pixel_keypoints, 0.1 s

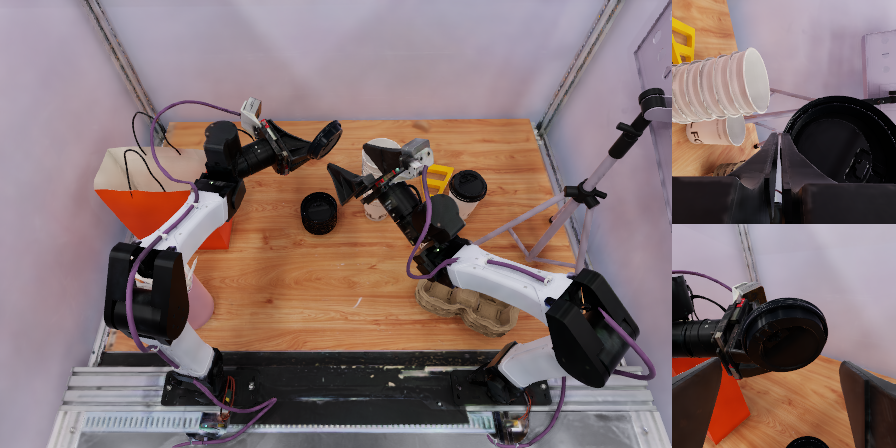R 30 -122 773, -59 -81 6, 73 -49 48, 86. L -43 -157 861, 82 -46 34, 18 -35 -92, 2. Camera 945, -2 -52 -85

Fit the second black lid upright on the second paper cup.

R553480499491423491533384497 L425419481481385479481392472
